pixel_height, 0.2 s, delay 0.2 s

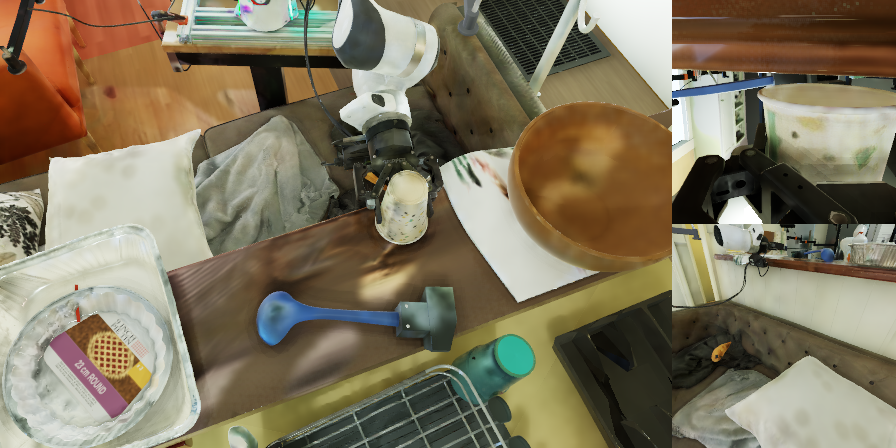R 101 725 372, 14 10 -98, 99 3 15, 79. Camera 1370, -1 89 45, 100 2 0

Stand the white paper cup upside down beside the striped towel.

R405219642500500500501
